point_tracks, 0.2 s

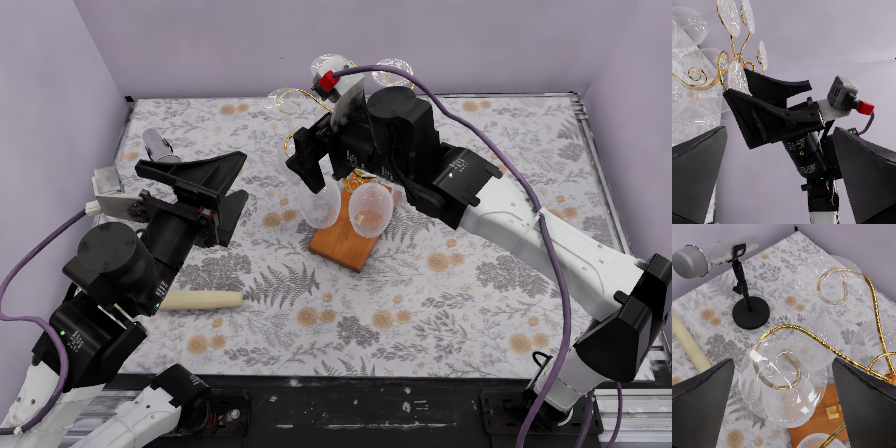R -38 -119 749, -75 -38 54, 63 -66 41, 81. L -131 -58 644, 32 -82 48, 13 -47 -88, 89. Camera 934, -3 -52 -86
0: (373.9, 169.6, 0.684)
1: (287.8, 164.7, 0.728)
2: (331.9, 124.7, 0.770)
10: (191.3, 258.4, 0.586)
11: (231.4, 154.0, 0.596)
12: (236.0, 200.5, 0.691)

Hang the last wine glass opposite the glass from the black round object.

0: (386.5, 160.3, 0.649)
1: (295.6, 157.0, 0.694)
2: (340.7, 115.1, 0.736)
10: (191.3, 258.4, 0.586)
11: (231.4, 153.9, 0.596)
12: (235.9, 200.5, 0.692)
